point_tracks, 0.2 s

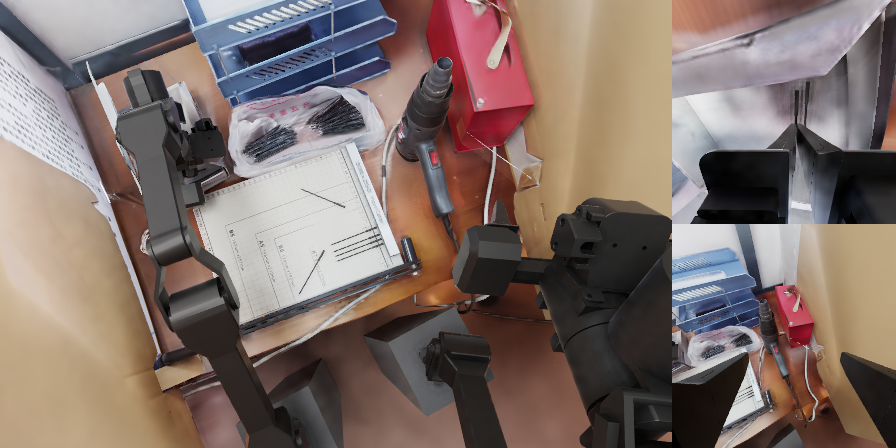R 202 -8 417, 7 -66 75, 100 9 -1, 86. L -294 -110 823, -21 9 97, 25 97 -3, 0. Camera 809, 0 -23 -97
0: (593.6, 318.1, 0.328)
1: (491.3, 210.4, 0.418)
2: (601.9, 220.0, 0.417)
10: (170.4, 149.9, 0.706)
11: (182.1, 171.0, 0.823)
12: (179.6, 160.8, 0.824)

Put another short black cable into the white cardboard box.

0: (598.4, 317.3, 0.327)
1: (494.0, 210.8, 0.418)
2: (604.6, 219.9, 0.416)
10: (171.9, 149.9, 0.712)
11: (184.5, 176.0, 0.828)
12: (179.9, 156.8, 0.830)
